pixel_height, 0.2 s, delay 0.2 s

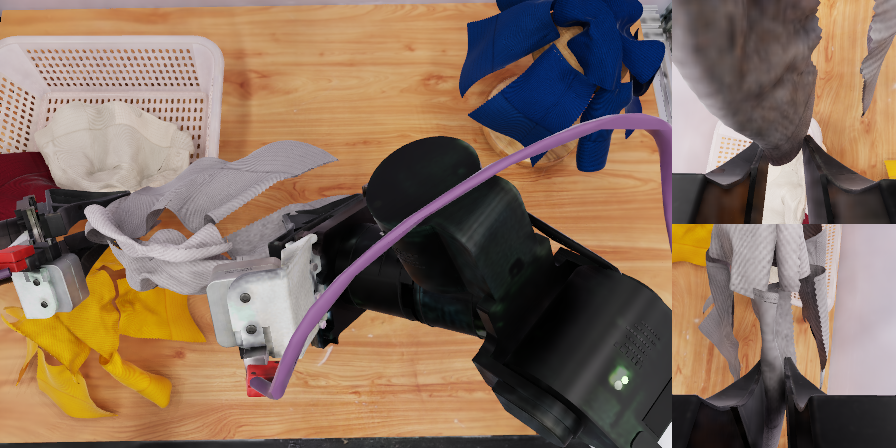R -37 440 125, -81 52 27, -12 -60 79, 13. L -227 559 178, 87 32 38, 13 59 -79, 24. Camera 823, 0 96 28, 100 0 0

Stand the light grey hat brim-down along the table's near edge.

R293231382500500500487 L135254241491491491476
